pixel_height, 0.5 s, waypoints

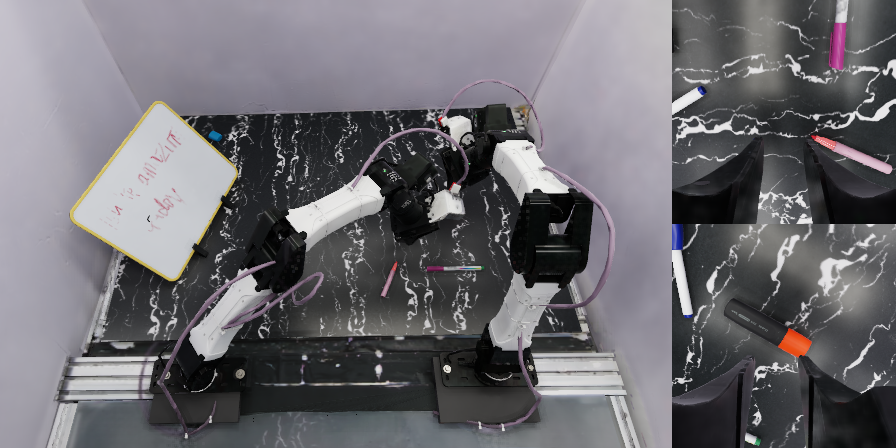R 296 853 625, -26 86 43, 86 0 51, 34. L 179 881 492, 52 85 1, 4 -1 -100, 30. Camera 970, 0 86 51, 100 0 0

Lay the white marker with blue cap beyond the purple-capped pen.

R409193073499500499501 L356186104502502478501
